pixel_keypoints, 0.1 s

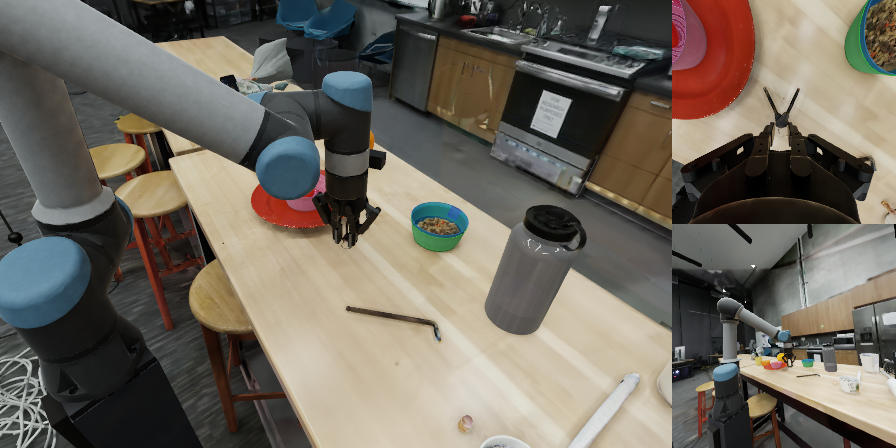R 18 23 731, 0 79 61, 90 26 -34, 21. Camera 522, 0 -79 -61

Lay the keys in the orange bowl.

R493380509490462503499464513
